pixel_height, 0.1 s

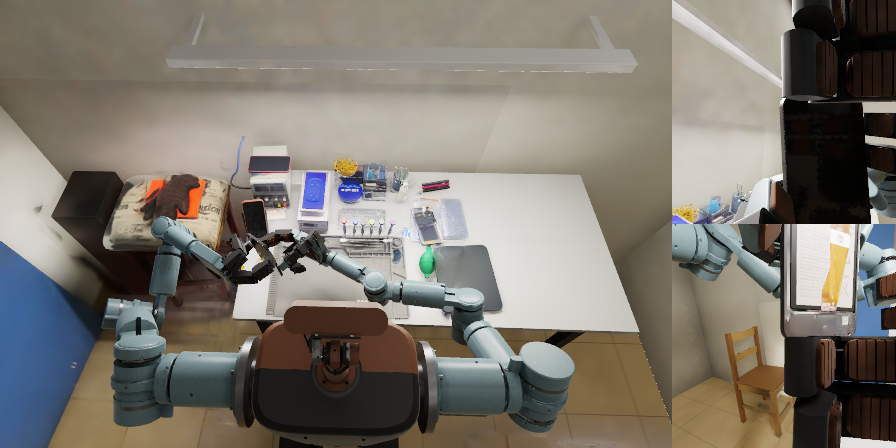R -175 1005 530, -65 1 -76, 62 -56 -54, 99, tips -75 -56 119, -102 -166 116, -80 -183 111, -14 -81 61, 5 -92 53. L -215 944 533, 64 -2 77, 68 -47 -57, 72, tips -71 69 110, -90 156 115, -65 166 113, -12 82 61, 8 92 53. Camera 1271, -1 84 54, 100 1 0

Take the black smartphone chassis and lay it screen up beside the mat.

R276260266500500500504t500500500i500500500m500500500r500500500l500500500 L256250327500500500486t500500500i500500500m500500500r500500500l500500500
